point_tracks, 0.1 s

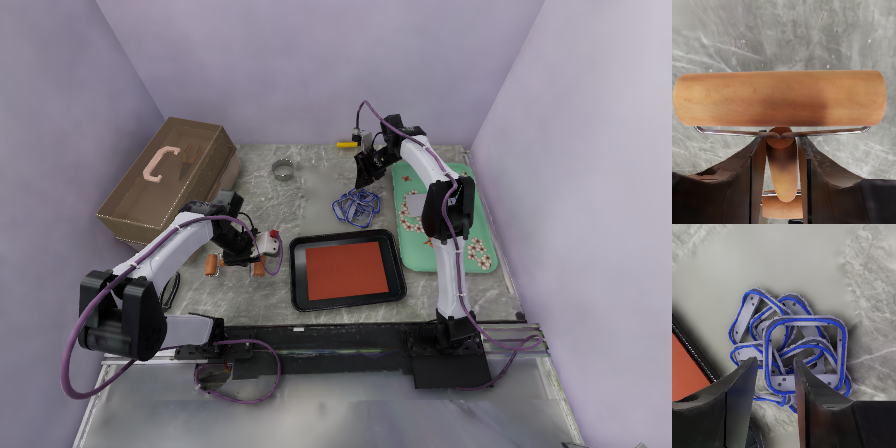R 79 -136 962, -68 26 68, 53 -46 71, 31. L -253 99 826, 32 47 82, 5 86 -51, 23. Camera 862, 2 -50 -86
0: (389.2, 168.4, 0.880)
1: (356.2, 185.6, 0.944)
2: (363.6, 180.0, 0.981)
10: (219.4, 241.2, 0.728)
11: (246.2, 266.0, 0.816)
12: (247.7, 252.2, 0.837)

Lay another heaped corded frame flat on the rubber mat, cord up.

0: (384.6, 172.3, 0.893)
1: (352.1, 189.9, 0.953)
2: (359.2, 185.0, 0.990)
10: (219.6, 241.2, 0.729)
11: (246.7, 262.3, 0.822)
12: (247.4, 255.8, 0.832)
